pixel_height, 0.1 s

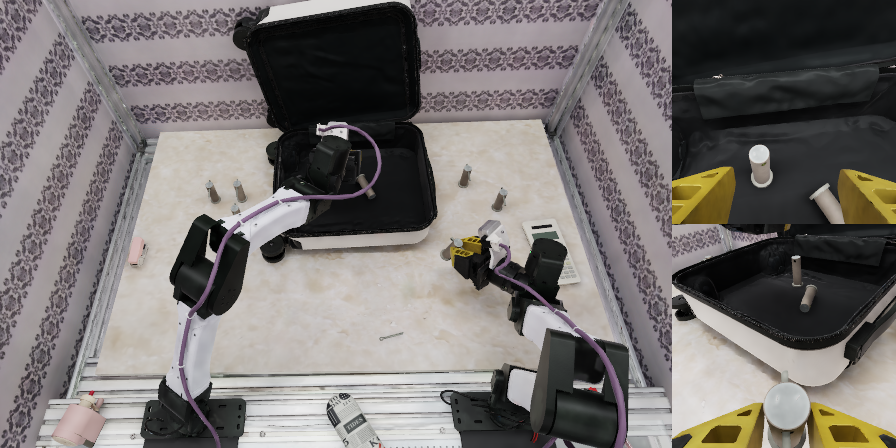R 217 844 472, -68 24 69, 72 10 68, 20. L -27 811 707, 16 44 88, 99 -5 -15, 50. Camera 977, -4 84 54, 100 4 0

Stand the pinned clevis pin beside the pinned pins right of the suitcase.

R477232168512510496480 L332152147496476506501
